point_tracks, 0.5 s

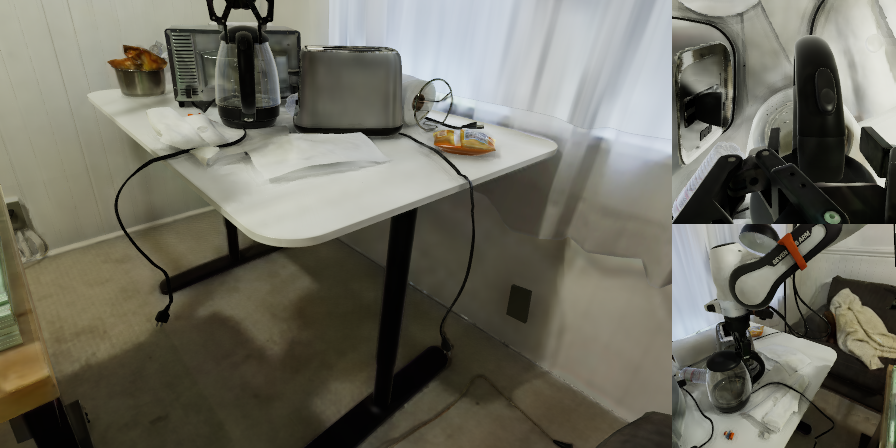R -202 -401 894, -1 88 47, -98 8 -18, 66. Camera 273, 3 -88 -47
0: (238.5, -23.0, 0.837)
1: (263.8, 40.9, 0.902)
2: (223.6, 40.9, 0.886)

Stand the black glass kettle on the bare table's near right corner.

0: (238.8, -11.1, 0.844)
1: (265.3, 51.0, 0.908)
2: (225.3, 52.1, 0.896)
